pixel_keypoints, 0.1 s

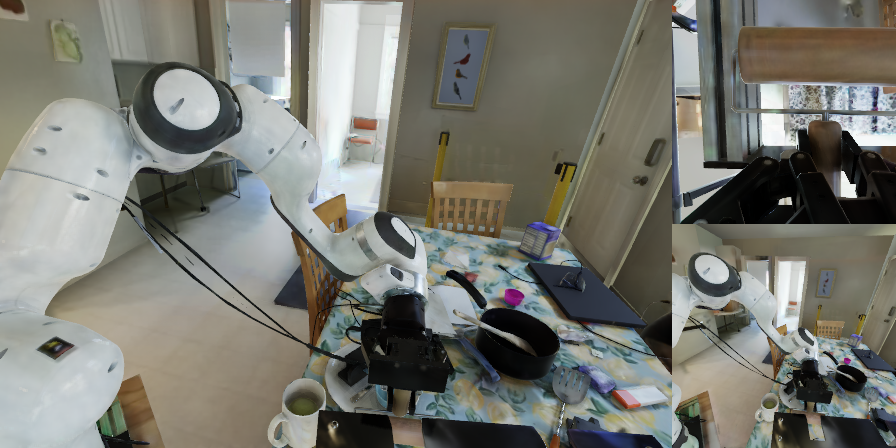R 93 253 466, -19 62 -76, 98 10 -16, 23. Camera 655, 6 -91 -41

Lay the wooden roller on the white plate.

R567642511556742510570748517
